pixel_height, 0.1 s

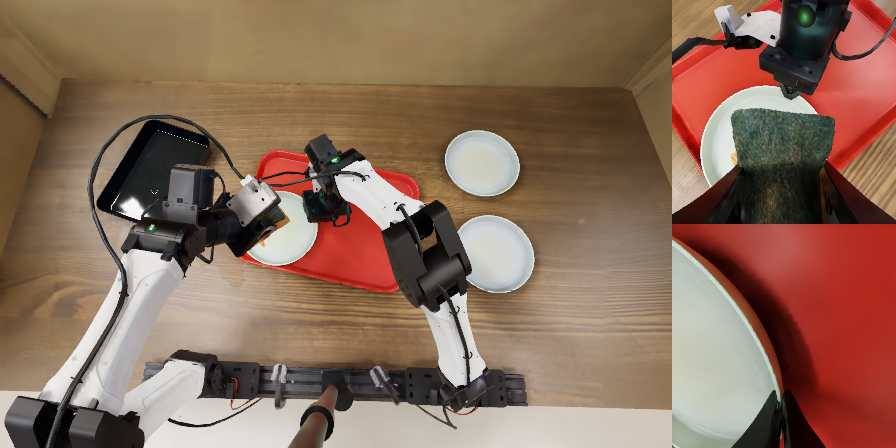R -56 850 311, -34 94 -8, 91 35 23, 3. L -145 692 249, 49 78 38, 63 -1 -78, 40. Camera 874, -1 94 33, 100 1 0

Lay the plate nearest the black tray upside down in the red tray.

R312204067509500505497 L264221182500500500460
